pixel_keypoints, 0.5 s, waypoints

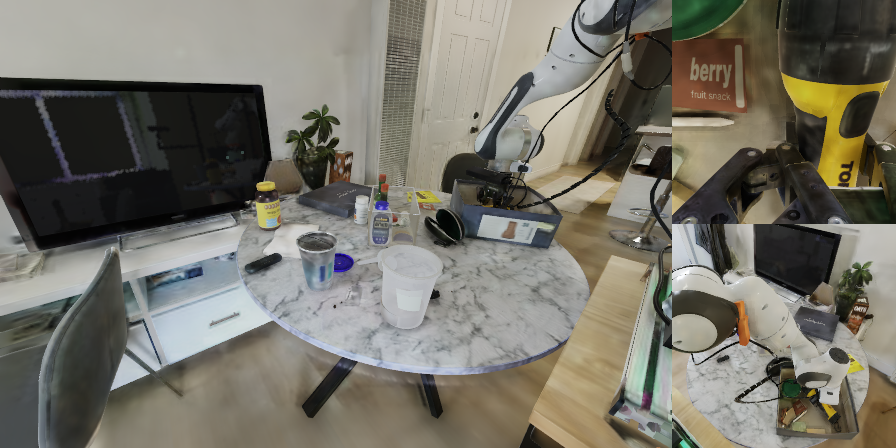R 582 -40 1020, -1 90 43, -37 -40 84, 42. Camera 430, 0 -90 -43

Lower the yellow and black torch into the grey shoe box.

R656438506659489495639477517
